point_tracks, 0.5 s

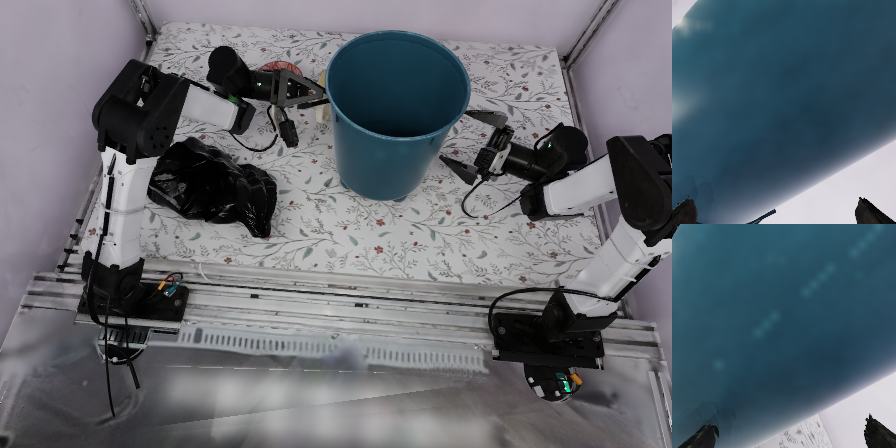R 233 -169 758, -90 -40 14, 30 -84 -45, 93. L -26 -255 773, 96 20 -18, 22 -23 95, 94. Camera 768, 2 -42 -91
0: (515.8, 160.2, 0.741)
1: (443.5, 163.4, 0.784)
2: (469.1, 108.6, 0.732)
10: (266.3, 86.9, 0.794)
11: (329.6, 97.3, 0.827)
12: (315.0, 92.6, 0.719)

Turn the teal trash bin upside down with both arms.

0: (515.5, 157.5, 0.742)
1: (443.1, 161.8, 0.783)
2: (468.5, 106.4, 0.729)
10: (269.1, 94.0, 0.812)
11: (330.6, 105.8, 0.846)
12: (317.2, 99.8, 0.737)
